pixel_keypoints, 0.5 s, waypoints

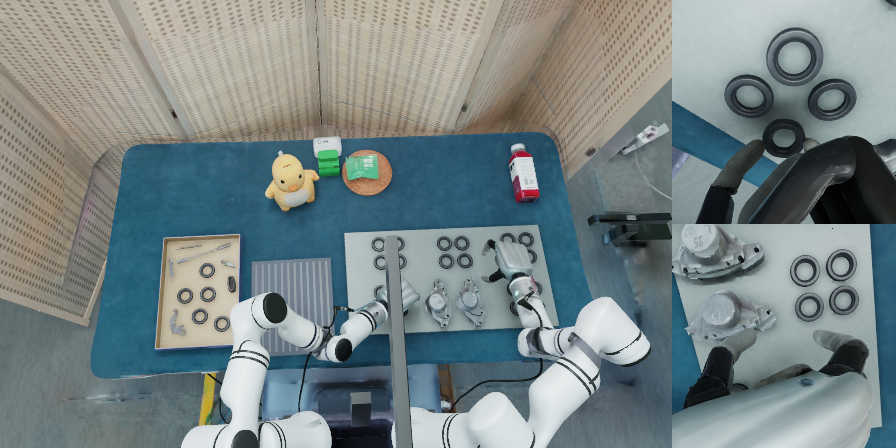R 400 111 1277, -26 32 91, 12 -93 36, 56, tips 24 91 125, 19 137 143, -2 80 88, -16 86 79, -35 85 78. L 176 230 1302, 23 52 82, 65 -71 27, 36, tips -9 89 121, 5 119 152, 10 74 84, 22 85 73, 39 88 65. Camera 1342, 0 -36 -93

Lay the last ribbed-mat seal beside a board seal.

R675544500649584499649540501t500501499i500499500 L561603515575613516558646511t500496506i499508502
